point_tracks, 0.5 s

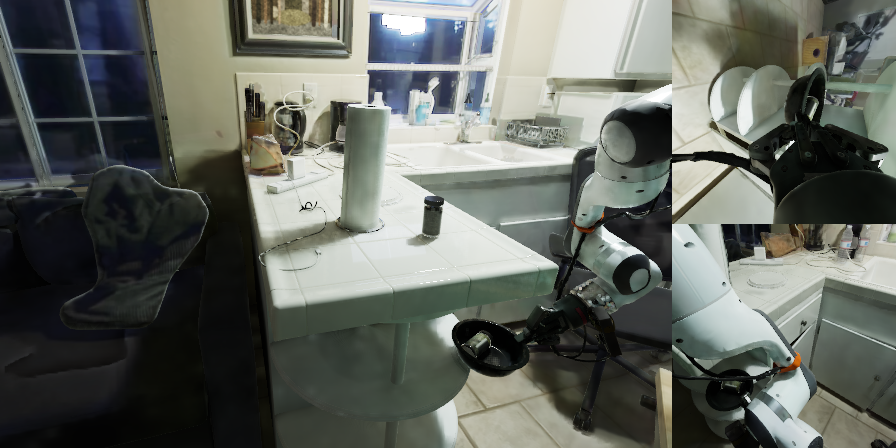R 465 290 891, -85 52 11, -52 -76 -39, 8. Camera 341, 1 -93 -38
0: (564.9, 316.0, 0.879)
1: (522.9, 343.2, 0.897)
2: (519.4, 336.2, 0.886)

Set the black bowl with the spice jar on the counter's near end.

0: (566.1, 311.9, 0.874)
1: (523.2, 337.6, 0.887)
2: (520.9, 332.2, 0.879)
